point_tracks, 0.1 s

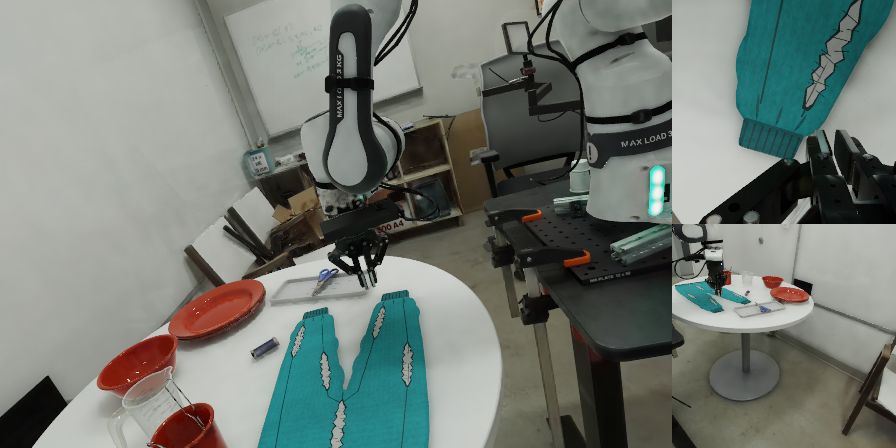R 66 118 801, 29 91 30, -95 31 -3, 12. Camera 439, -30 -90 -30
0: (352.1, 228.4, 0.766)
1: (375.9, 279.1, 0.802)
2: (361.0, 284.1, 0.801)

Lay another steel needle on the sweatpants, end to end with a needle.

0: (347.3, 225.1, 0.799)
1: (370.6, 273.0, 0.838)
2: (357.5, 279.2, 0.830)
